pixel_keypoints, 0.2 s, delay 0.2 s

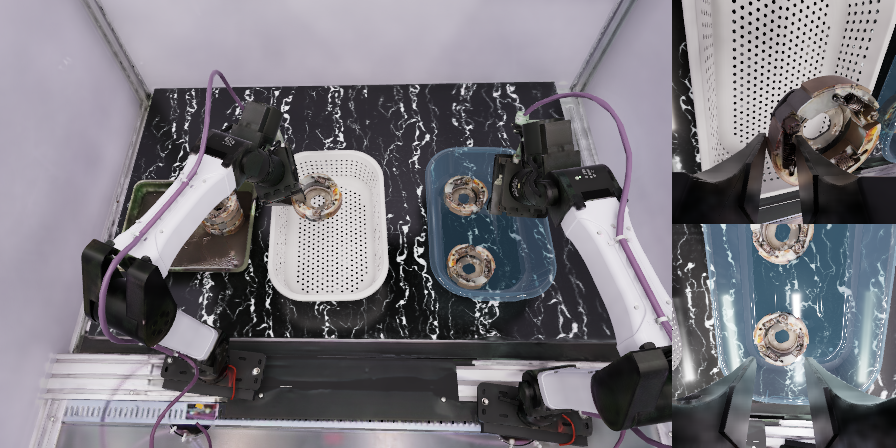R 302 -34 861, -2 -10 99, 100 7 3, 41. L -80 -53 930, 32 7 95, 91 -29 -28, 26. Camera 973, -4 -48 -88

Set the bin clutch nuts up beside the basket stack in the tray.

R692501548649501544684501541 L404447491440454496431458488
